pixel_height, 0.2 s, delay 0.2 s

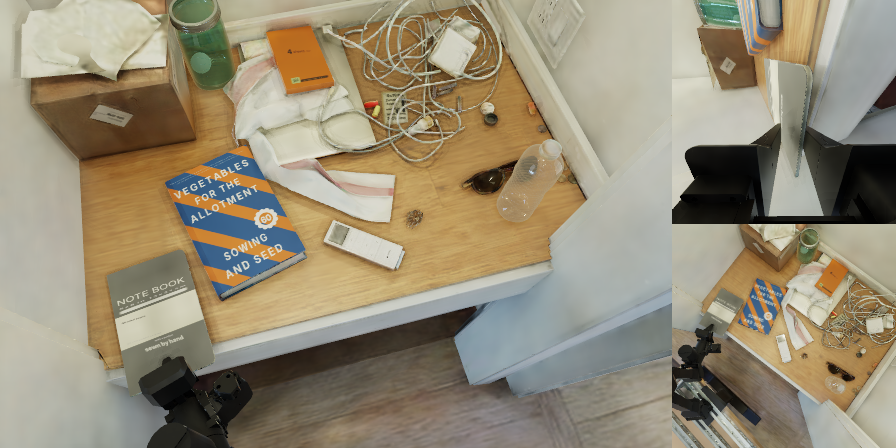R -246 751 111, -53 37 76, 14 93 -35, 21. Camera 775, 0 91 42, 100 0 0

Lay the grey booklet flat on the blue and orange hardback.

R164363058510500504479
